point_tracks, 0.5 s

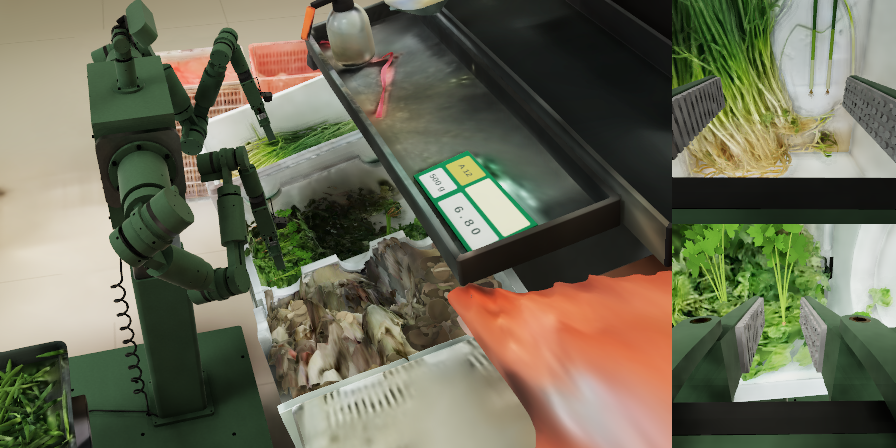R -151 95 2213, 21 74 63, 21 60 -77, 28. L -205 -283 2580, 29 71 64, 25 59 -77, 85. Camera 1399, 0 -80 -60
0: (267.0, 226.4, 2.137)
1: (277.6, 254.3, 2.232)
2: (280.5, 265.8, 2.195)
10: (255.8, 101.0, 2.503)
11: (272.8, 141.1, 2.539)
12: (266.5, 123.9, 2.620)

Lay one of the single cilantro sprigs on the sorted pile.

0: (268.1, 236.6, 2.156)
1: (278.4, 263.7, 2.252)
2: (281.3, 275.6, 2.213)
